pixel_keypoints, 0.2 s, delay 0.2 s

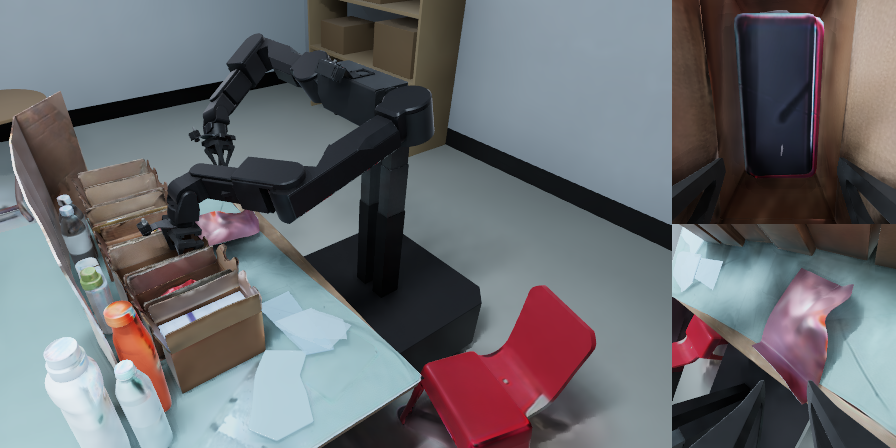R -371 -189 1508, 15 98 -11, -78 18 61, 32. L -401 76 1191, -20 89 42, -61 -45 66, 85. Base. Camera 893, 0 -83 -56

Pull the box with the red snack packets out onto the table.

R382360500391410500382416500 L345454479335506479351533483
